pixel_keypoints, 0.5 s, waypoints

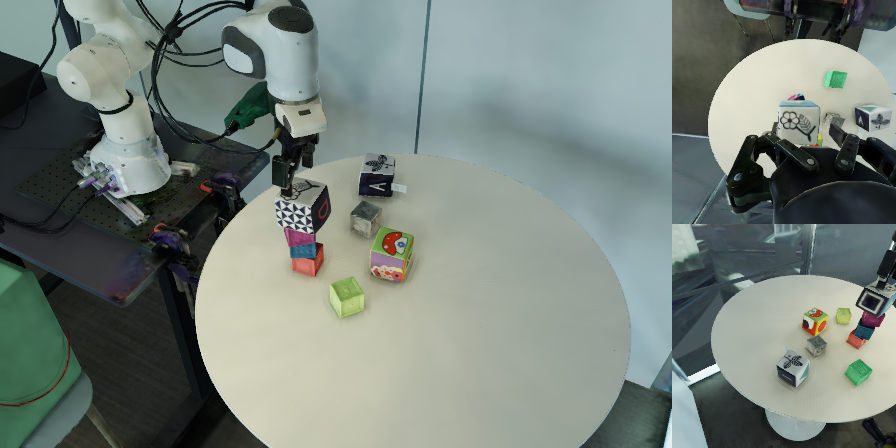R -74 -84 1295, -1 71 71, 38 -65 66, 88. Camera 1115, -1 -71 -71

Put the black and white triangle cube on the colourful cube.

R464394521456491520477440519
